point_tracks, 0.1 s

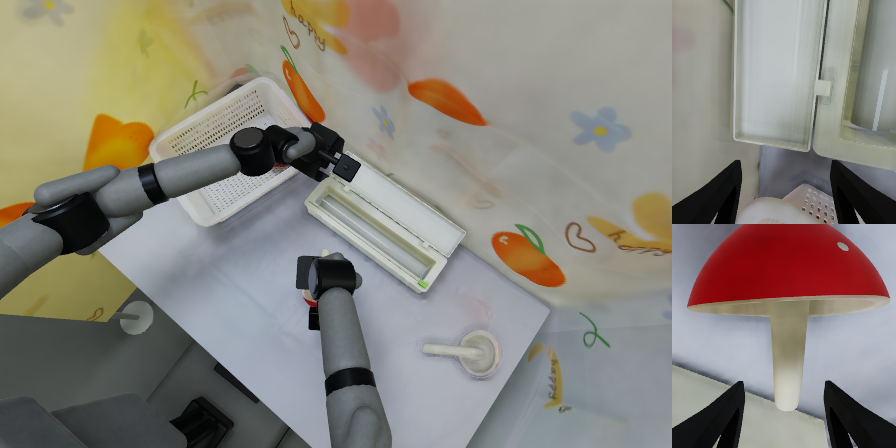R -25 106 826, 2 8 100, -100 -6 2, 47. L -10 -135 827, 40 15 90, -51 85 8, 54. Camera 897, 0 -29 -96
0: (321.5, 274.8, 0.706)
1: (339.7, 272.9, 0.825)
2: (309.4, 271.1, 0.826)
10: (305.8, 144.1, 0.718)
11: (322.9, 177.3, 0.830)
12: (340.1, 148.4, 0.824)

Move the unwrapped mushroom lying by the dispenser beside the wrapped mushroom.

0: (321.1, 274.7, 0.733)
1: (338.7, 272.6, 0.852)
2: (308.8, 270.6, 0.853)
10: (305.8, 144.1, 0.718)
11: (322.7, 177.6, 0.830)
12: (340.2, 148.1, 0.824)
